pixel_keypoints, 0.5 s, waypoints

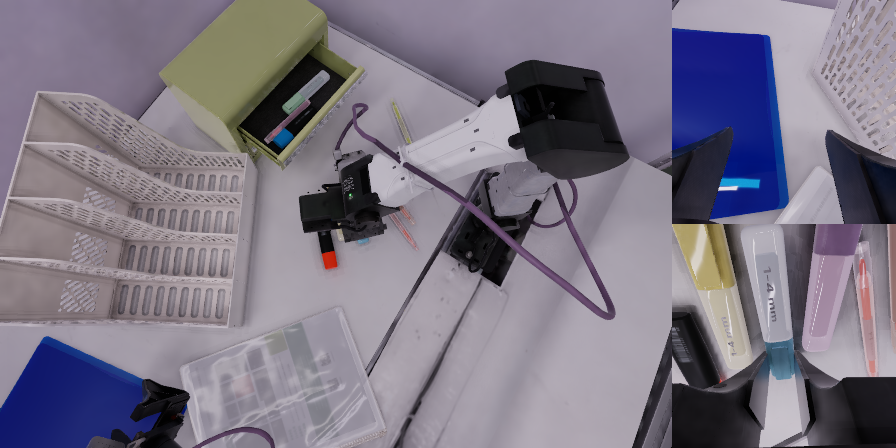R 50 13 740, 1 2 100, 97 -24 -1, 22. L -331 301 586, -84 -43 32, 49 -87 10, 87. Camera 736, -1 -25 -97

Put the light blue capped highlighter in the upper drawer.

R512378251499407294511408296 L349848500314733500278824500
